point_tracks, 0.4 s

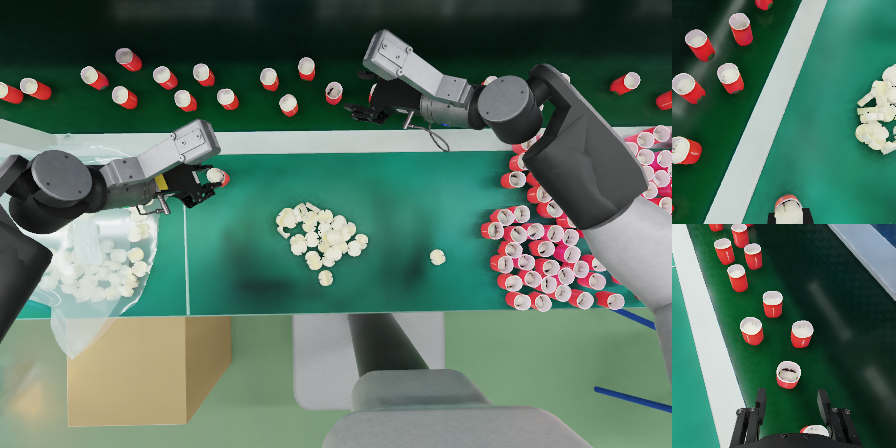R 39 -220 657, -69 -31 66, 41 -91 0, 50. L -216 -80 676, 39 -17 91, 39 92 0, 25. Camera 731, 1 0 -100
0: (418.8, 98.7, 0.577)
1: (350.8, 110.7, 0.657)
2: (367.9, 72.4, 0.657)
10: (153.0, 182.3, 0.567)
11: (214.9, 189.2, 0.676)
12: (204.5, 165.0, 0.676)

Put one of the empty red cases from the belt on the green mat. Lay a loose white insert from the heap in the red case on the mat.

0: (418.7, 98.7, 0.577)
1: (350.7, 110.7, 0.657)
2: (367.9, 72.5, 0.657)
10: (163.4, 177.8, 0.564)
11: (214.8, 188.1, 0.679)
12: (206.1, 167.7, 0.679)
